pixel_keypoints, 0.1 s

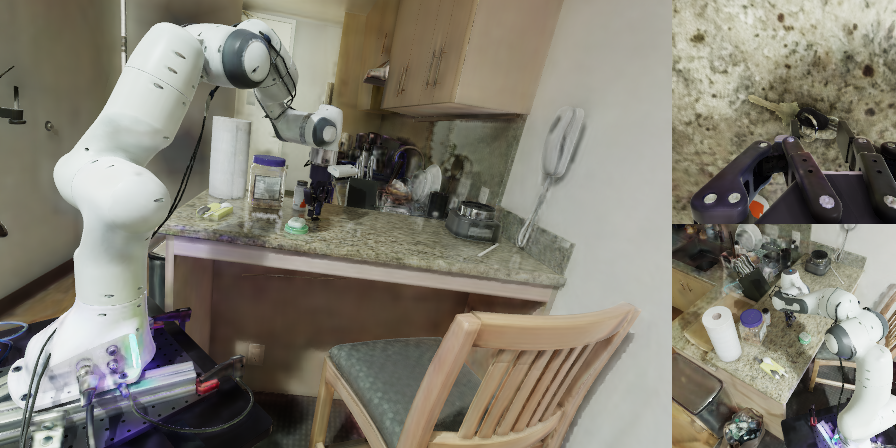R -73 -38 1202, -17 95 28, -51 16 -84, 37. Camera 349, 16 -94 -29

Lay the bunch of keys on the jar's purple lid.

R484432502483483499476486506
